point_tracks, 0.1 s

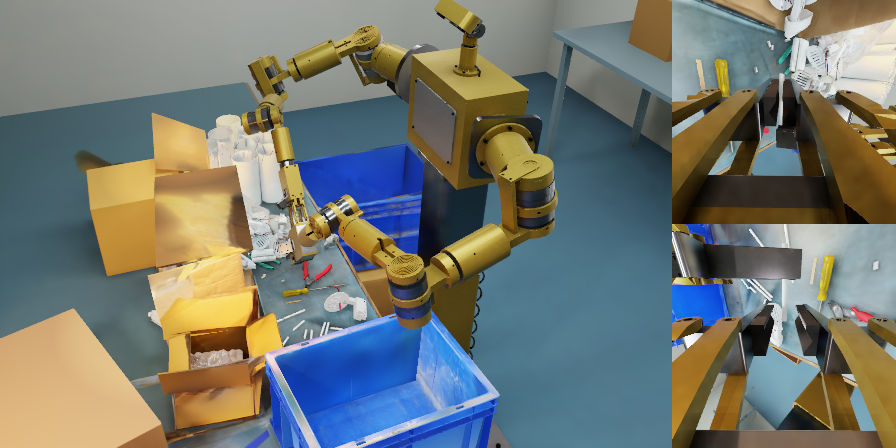R -86 63 2006, 21 97 -7, -26 12 96, 23. L -126 82 1990, -24 21 95, -23 -96 15, 4. Camera 1330, 0 -83 -56
0: (295.6, 204.7, 2.014)
1: (306.5, 246.3, 1.985)
2: (303.0, 247.7, 2.027)
10: (298.5, 246.3, 1.877)
11: (289.1, 249.9, 1.992)
12: (291.1, 258.3, 1.989)

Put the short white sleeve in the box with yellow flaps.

0: (295.3, 203.0, 2.015)
1: (306.2, 244.5, 1.986)
2: (302.6, 246.0, 2.028)
10: (299.0, 245.8, 1.872)
11: (289.9, 250.1, 1.988)
12: (291.5, 257.2, 1.985)
